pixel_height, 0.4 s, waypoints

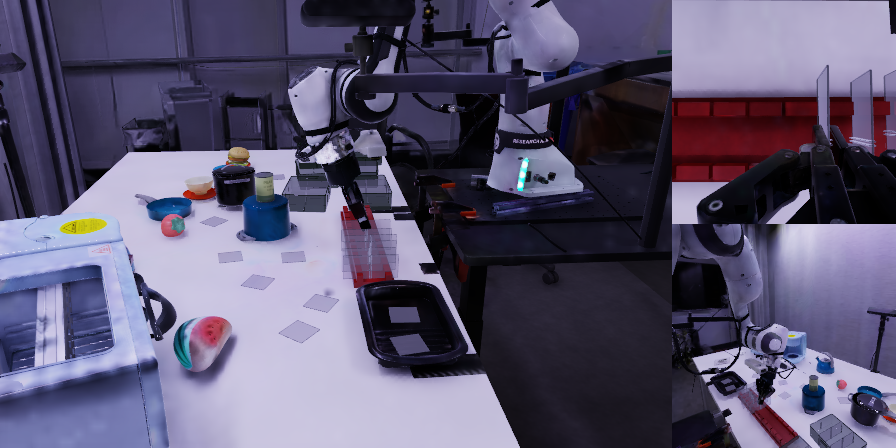R 62 473 1147, 37 93 3, 6 0 -100, 7. Camera 534, 0 38 92, 100 0 0

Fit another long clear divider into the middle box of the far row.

R360202101499500500493
